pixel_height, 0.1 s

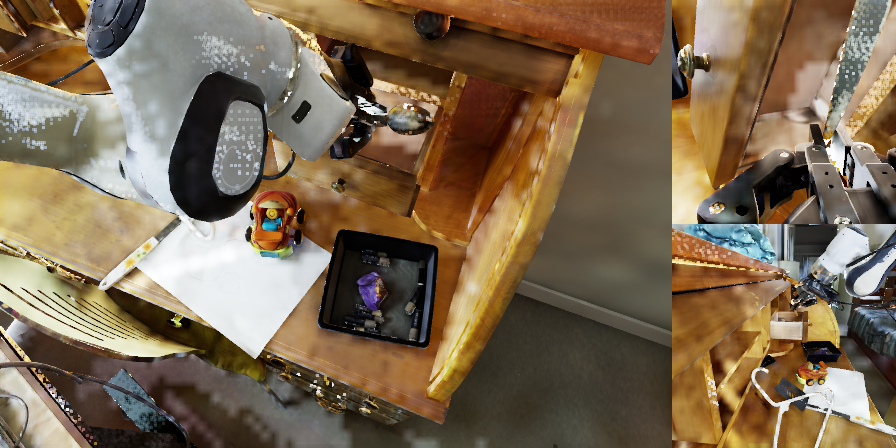R 49 431 380, 57 73 38, 4 -48 88, 8. Camera 700, -1 89 46, 100 1 0

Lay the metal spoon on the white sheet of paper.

R366115288493496507492
